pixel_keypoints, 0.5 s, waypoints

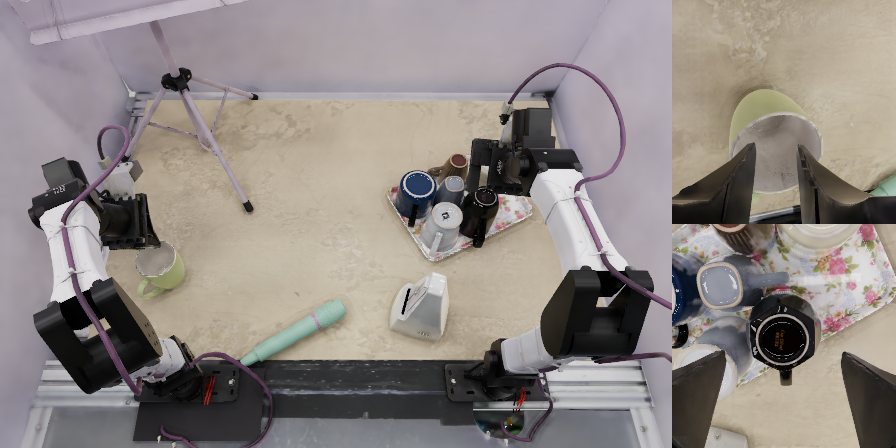R 324 -78 952, 3 -10 99, 100 9 -2, 83. L -375 34 922, 20 6 98, 97 -10 -20, 27. Camera 966, 0 -47 -88

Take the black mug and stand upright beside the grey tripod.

R674448514627446513680452513 L269523483326522482296527487
